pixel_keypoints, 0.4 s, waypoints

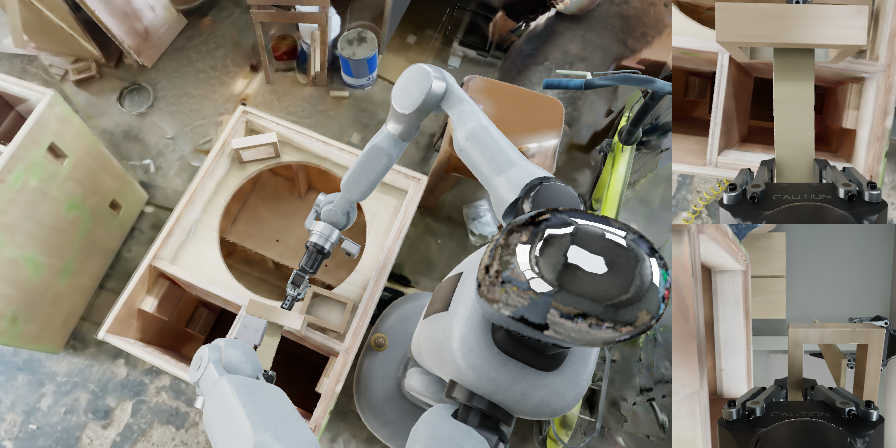R -127 216 1021, -45 83 -31, 0 -35 -94, 15. L -162 321 938, 0 35 94, 96 26 -10, 39. Camera 1875, 0 -36 -93

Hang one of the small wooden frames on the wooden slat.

R465605489440676481439674494 L413725500427731502419726498
